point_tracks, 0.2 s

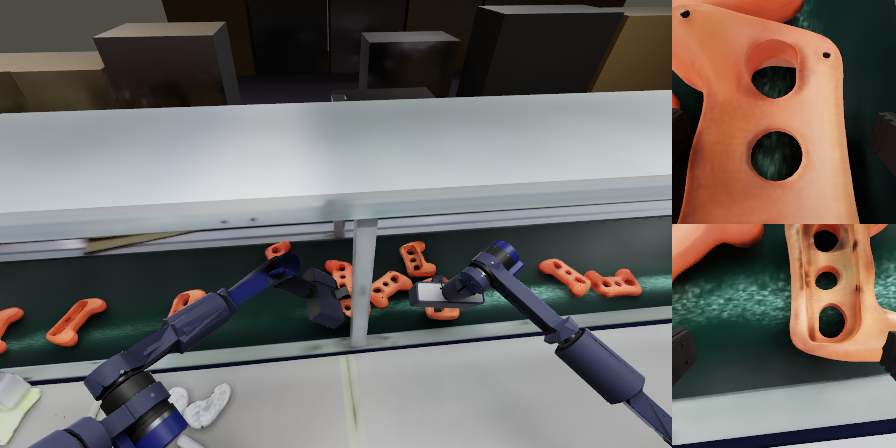R 255 207 851, 0 37 93, 100 3 -1, 81. L 38 240 910, 70 44 57, 21 63 -75, 81. Base. Camera 794, 0 -76 -65
0: (446.3, 294.6, 0.740)
1: (412.8, 301.2, 0.852)
2: (451.0, 302.4, 0.851)
10: (318.5, 295.2, 0.842)
11: (353.8, 323.5, 0.873)
12: (345.1, 294.2, 0.948)
base: (0.000, 0.000, 0.000)

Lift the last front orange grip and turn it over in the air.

0: (446.8, 302.1, 0.712)
1: (406.7, 304.9, 0.820)
2: (444.9, 311.7, 0.826)
10: (320.0, 296.2, 0.846)
11: (353.9, 319.7, 0.887)
12: (347.7, 298.8, 0.941)
